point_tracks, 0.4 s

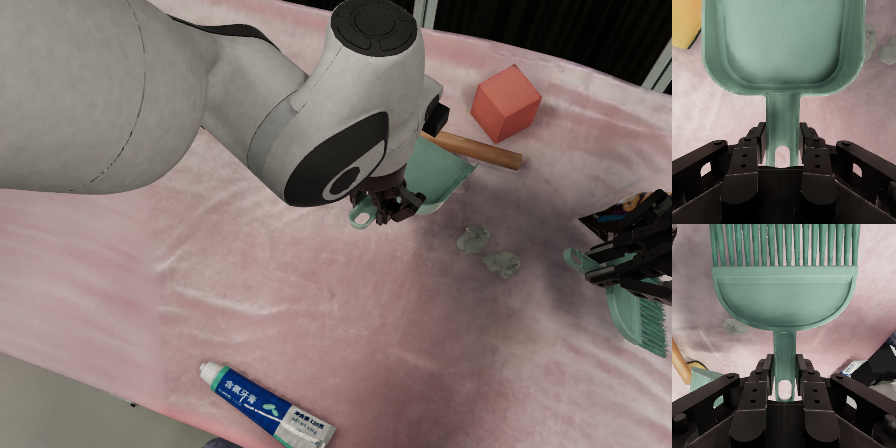R 299 46 722, -59 31 75, -18 85 -49, 19. L 44 -23 808, 4 41 91, 81 52 -27, 28. Camera 840, 0 -48 -88
0: (715.0, 232.5, 0.632)
1: (604.2, 249.7, 0.731)
2: (605.0, 280.5, 0.712)
10: (372.3, 157.2, 0.699)
11: (387.4, 215.5, 0.802)
12: (355.9, 195.7, 0.815)

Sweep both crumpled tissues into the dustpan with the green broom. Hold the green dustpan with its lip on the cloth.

0: (735.3, 206.7, 0.675)
1: (610.5, 197.8, 0.726)
2: (610.1, 213.0, 0.717)
10: (346.2, 120.1, 0.717)
11: (351.3, 184.1, 0.818)
12: (349.0, 170.9, 0.828)
